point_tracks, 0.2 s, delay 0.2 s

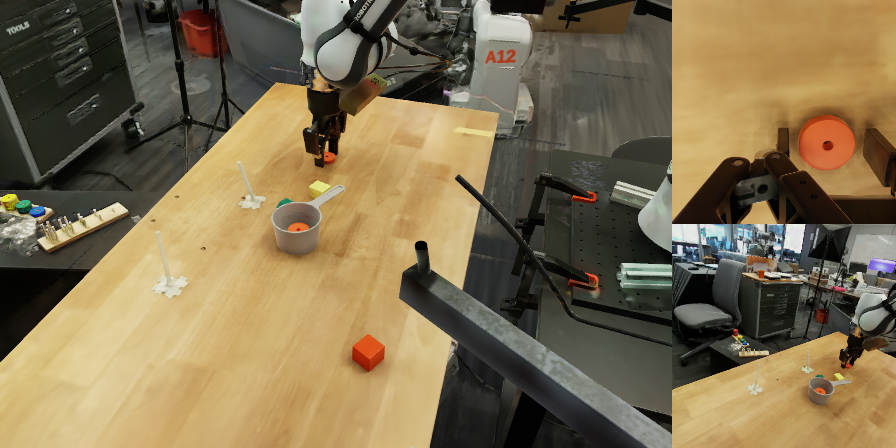R -20 -145 1190, 0 78 62, -49 54 -68, 56. Camera 639, 0 -78 -62
0: (325.8, 105.6, 1.115)
1: (335.4, 148.7, 1.216)
2: (317.5, 164.9, 1.164)

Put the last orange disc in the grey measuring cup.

0: (326.1, 104.7, 1.114)
1: (331.6, 152.0, 1.200)
2: (323.0, 159.8, 1.176)
